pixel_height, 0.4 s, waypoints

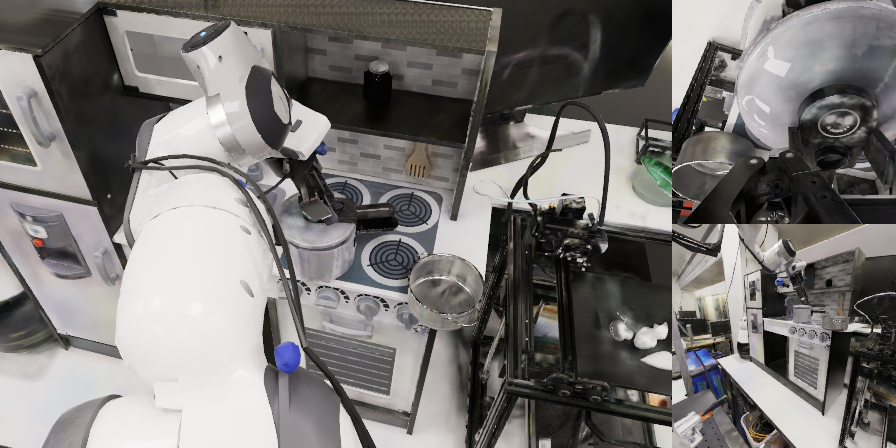R -11 652 653, 41 91 8, -13 -3 99, 49. Camera 1294, 0 73 69, 100 0 0

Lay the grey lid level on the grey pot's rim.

R328206648497503502460
